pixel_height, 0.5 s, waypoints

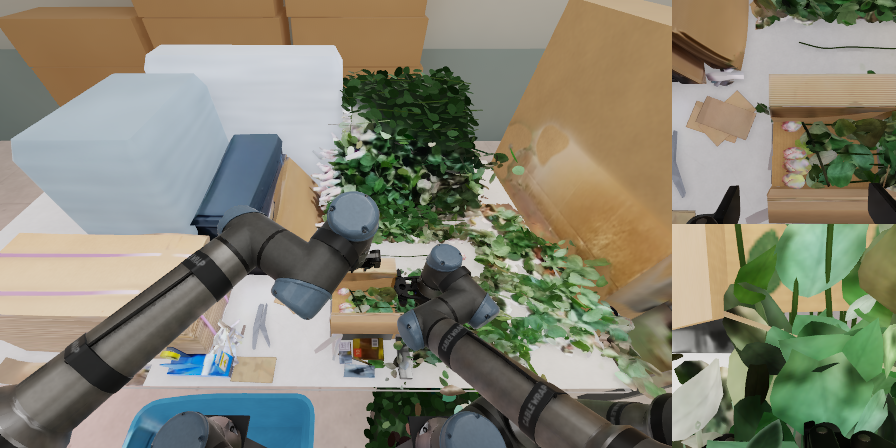R 261 848 394, 0 100 0, 2 0 100, 12. L 24 573 386, -1 94 34, 100 0 1, 87. Camera 947, 0 73 68, 100 0 0

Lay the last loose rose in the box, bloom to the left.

R423291176500500500525 L346268374500500500501
